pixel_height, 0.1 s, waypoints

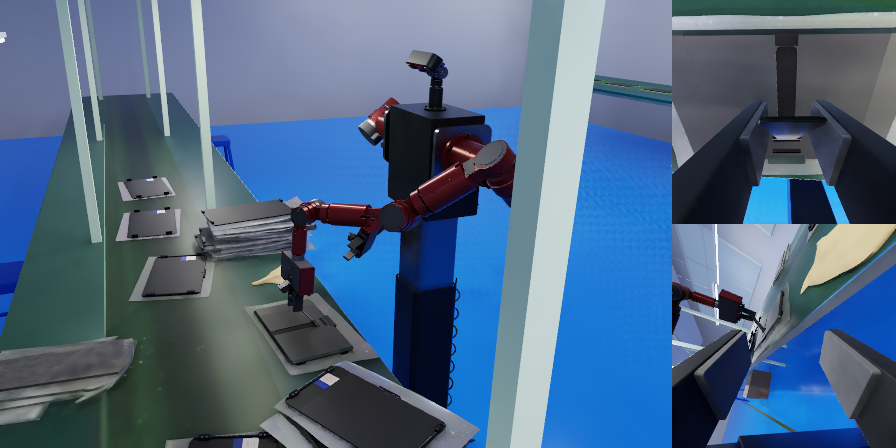R 52 853 2045, -60 21 -77, -26 86 44, 52. L -121 835 1593, -8 100 -4, -43 0 90, 29. Camera 935, 0 34 94, 100 0 0

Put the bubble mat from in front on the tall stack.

R350251082500500500499 L295304101501500500481
